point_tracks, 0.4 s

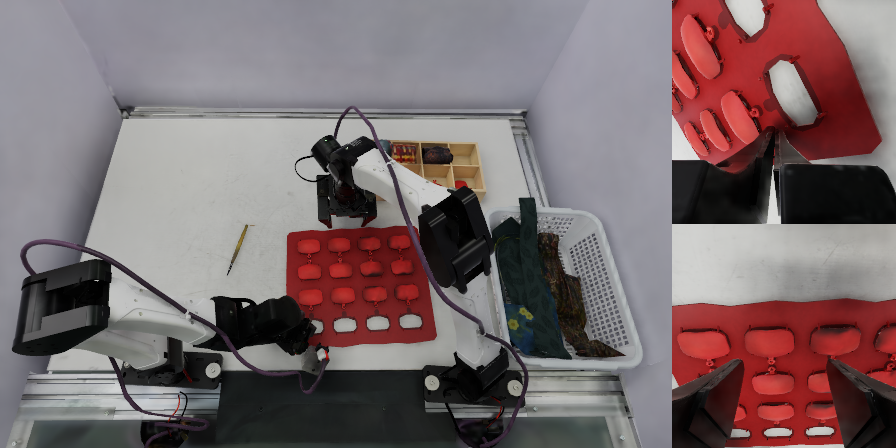R 23 -7 1012, -1 29 96, 100 -5 2, 65. L -77 198 957, 56 13 81, -44 89 16, 0. Camera 944, 1 -51 -86
0: (347.9, 203.7, 0.897)
1: (327.5, 222.0, 1.011)
2: (364.6, 220.3, 1.013)
10: (261.2, 317.8, 0.859)
11: (298.2, 319.6, 0.959)
12: (302.1, 311.7, 0.955)

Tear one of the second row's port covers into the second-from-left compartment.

0: (329.5, 230.6, 0.871)
1: (309.2, 251.7, 0.979)
2: (347.3, 250.9, 0.983)
10: (252.0, 324.2, 0.872)
11: (287.5, 326.0, 0.974)
12: (291.7, 318.4, 0.971)
